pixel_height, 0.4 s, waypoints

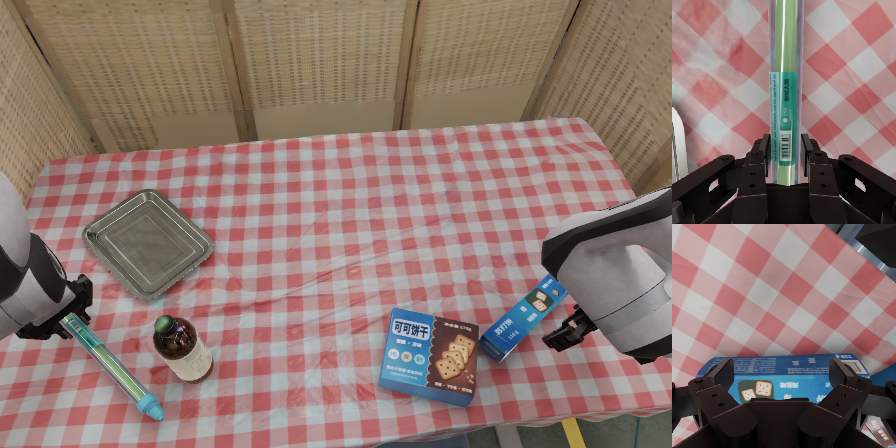R 397 752 327, -13 98 16, -77 0 -64, 85. L -464 781 340, -1 100 -2, -64 -2 -77, 25. Camera 837, 0 81 58, 100 -1 0

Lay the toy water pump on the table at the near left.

R565325084500500500501 L076328039502499498475
